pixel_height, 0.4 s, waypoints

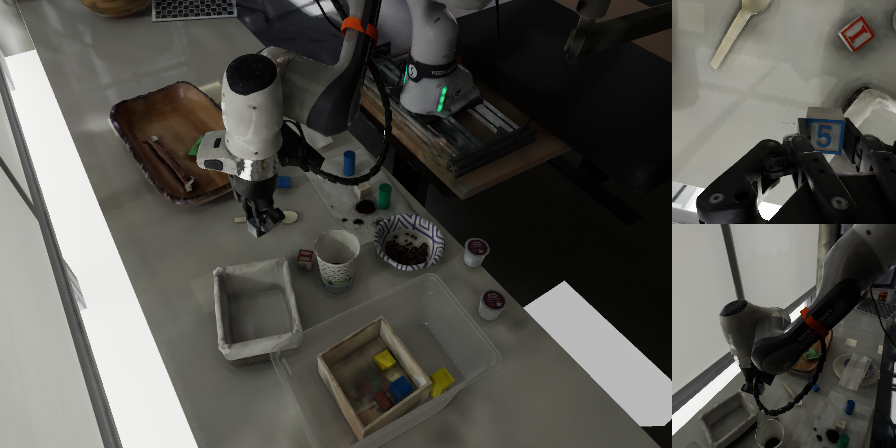R -150 720 621, -10 99 7, 65 12 -75, 32. Camera 871, 0 76 65, 100 0 0

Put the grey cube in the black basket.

R267276137493542490468
